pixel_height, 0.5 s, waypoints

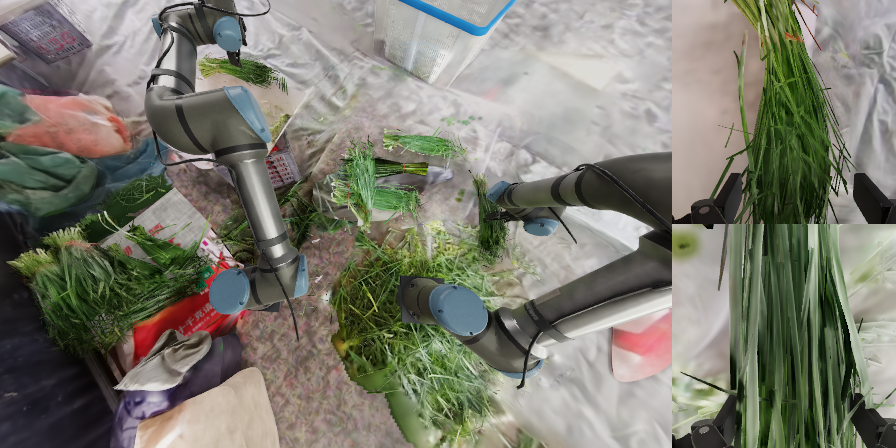R 751 887 271, 0 100 0, 100 0 -2, 88. L -408 559 909, -22 90 38, 27 -32 91, 87. Camera 946, -2 96 28, 100 2 0

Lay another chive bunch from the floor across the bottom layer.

R488221026500500500501 L242056387500500500501
